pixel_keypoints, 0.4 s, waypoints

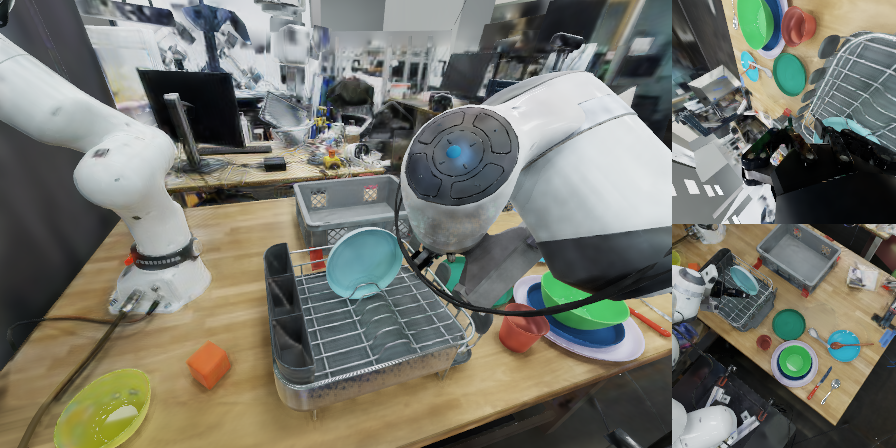R 198 36 492, 34 24 91, -69 72 7, 43. Camera 528, 2 -84 -54

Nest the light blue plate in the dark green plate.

R600525448591490481577544480
